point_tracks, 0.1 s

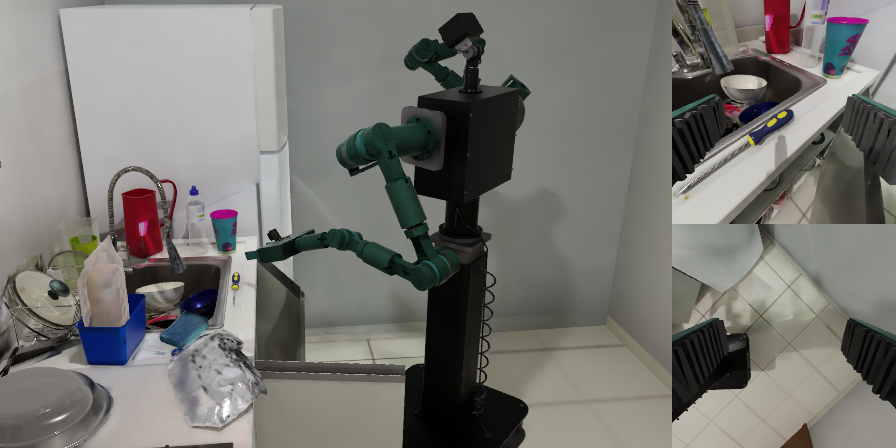R 455 -409 2498, -22 82 52, 63 -29 72, 80. L -223 79 1887, -74 14 66, 61 -28 74, 80. Base. Head 0 37. Camera 849, 0 -94 -34
0: (463.2, 90.0, 2.435)
1: (446.6, 121.0, 2.462)
2: (459.5, 116.7, 2.534)
10: (288.5, 246.2, 1.808)
11: (271.7, 245.6, 1.924)
12: (248.1, 256.3, 1.850)
base: (0.000, 0.000, 0.000)
head: (0.000, 0.653)

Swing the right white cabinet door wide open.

10: (288.3, 246.1, 1.808)
11: (271.6, 245.6, 1.924)
12: (248.0, 256.3, 1.850)
base: (0.009, 0.001, -0.021)
